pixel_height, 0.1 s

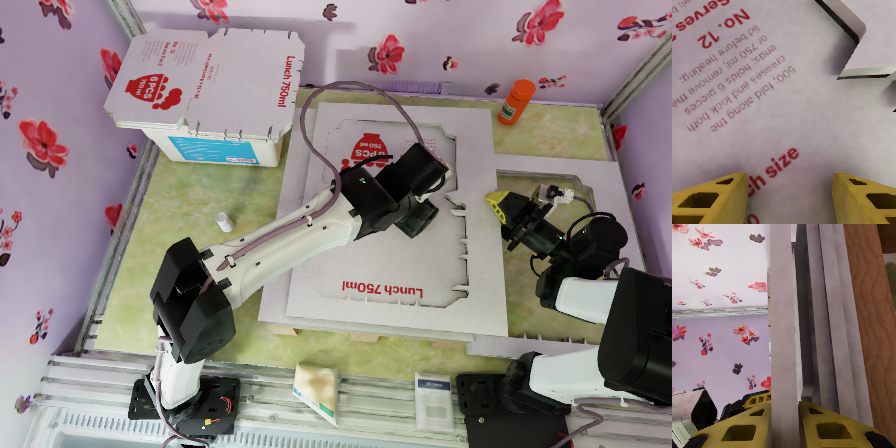R 278 644 341, -71 3 71, 2 100 -3, 9. L 136 644 332, 42 81 41, 70 0 -71, 41. Camera 803, -1 91 41, 100 2 0

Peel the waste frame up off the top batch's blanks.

R497189192504498503491 L412209147497500503499
